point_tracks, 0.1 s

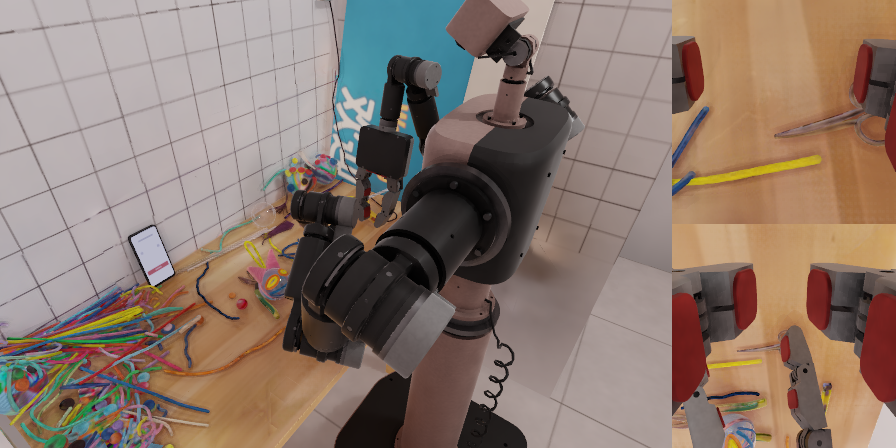R 104 -9 1203, -11 89 44, 76 36 -54, 39. L 7 83 1206, 18 29 94, 65 68 -33, 105. Camera 788, 0 -83 -56
0: (378.6, 181.8, 1.150)
1: (364.0, 217.3, 1.219)
2: (380.6, 224.6, 1.187)
10: (330.3, 242.7, 1.093)
11: (353.0, 268.5, 1.185)
12: (324.6, 237.8, 1.227)

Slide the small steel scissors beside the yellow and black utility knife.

0: (378.7, 181.8, 1.150)
1: (364.3, 217.4, 1.219)
2: (380.3, 224.4, 1.188)
10: (332.6, 244.4, 1.086)
11: (355.4, 270.6, 1.177)
12: (326.7, 239.5, 1.220)
